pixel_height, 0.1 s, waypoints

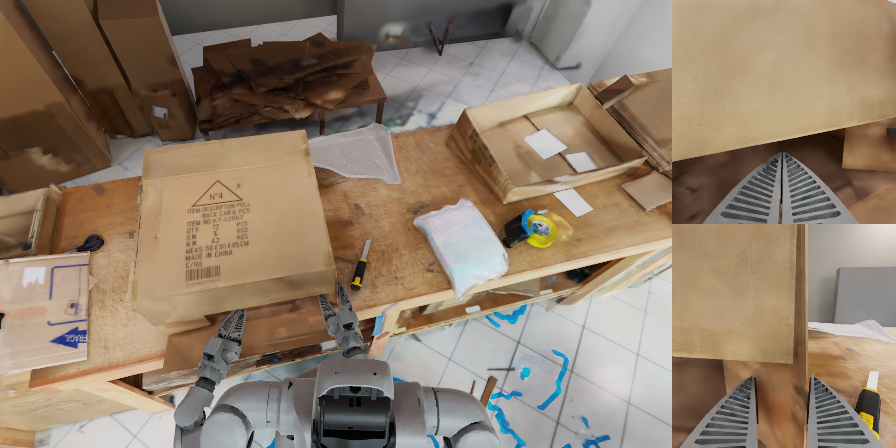R -2 1208 526, -31 21 93, 95 0 32, 59. L -284 1194 447, 26 15 95, 97 0 -26, 0. Camera 1309, 1 84 55, 100 -2 0

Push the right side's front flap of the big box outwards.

R329286101500500501501 L241305118500500500500
